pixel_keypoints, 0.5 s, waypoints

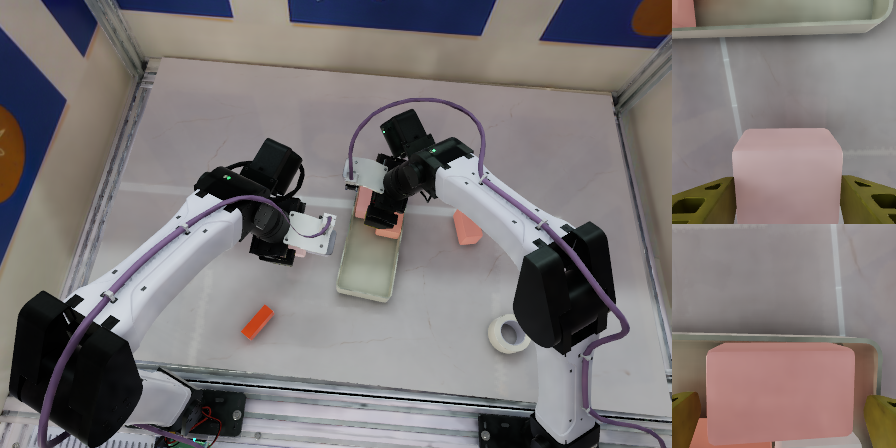R 77 -56 844, -37 17 91, 20 -95 26, 82. L -78 25 744, 24 25 94, -20 96 -21, 52. Camera 802, 1 -39 -92

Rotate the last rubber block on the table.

R584406404541470411549400414 L448487493468539496475491492
